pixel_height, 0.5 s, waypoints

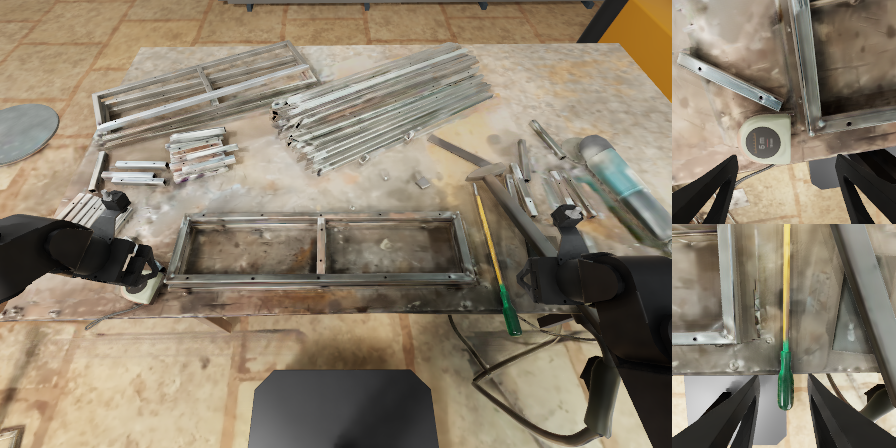R 333 481 171, -1 94 35, 100 0 1, 37. L -360 497 197, 4 98 17, 99 -1 -16, 77. Base. Camera 592, 0 87 50, 100 0 0

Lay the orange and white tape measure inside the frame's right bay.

R534279111500500500501 L119269097501499501501 B500500500
